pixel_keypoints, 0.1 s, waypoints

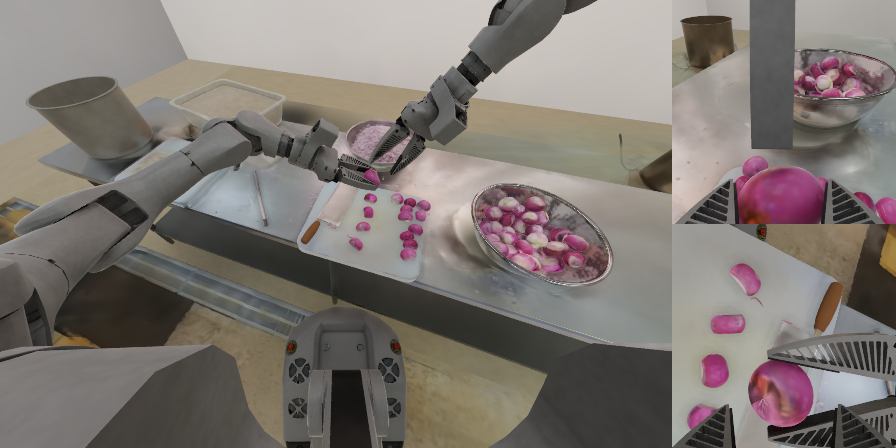R 132 -161 566, -50 49 71, -87 -30 -40, 65. L 103 -133 603, 91 25 33, -1 81 -58, 58. Base. Head 0 54. Camera 626, -1 -58 -81

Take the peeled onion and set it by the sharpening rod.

R582358501561423503535401497 L485408575521433595517413580 B500500500 E500499
